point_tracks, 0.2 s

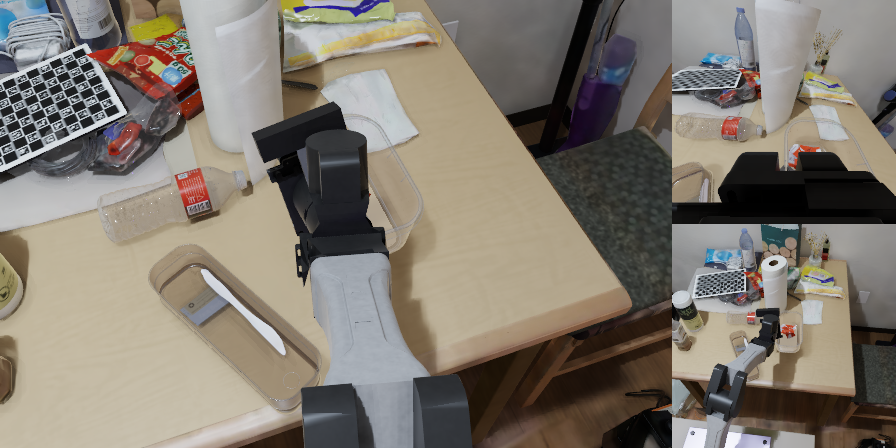R -34 -37 804, -29 -45 85, 92 -38 12, 1. Camera 748, 0 -57 -82
0: (336.9, 239.5, 0.702)
1: (301.3, 197.8, 0.803)
2: (316.8, 191.6, 0.805)

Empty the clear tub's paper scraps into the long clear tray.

0: (337.6, 227.8, 0.681)
1: (301.1, 182.2, 0.779)
2: (316.3, 176.0, 0.781)
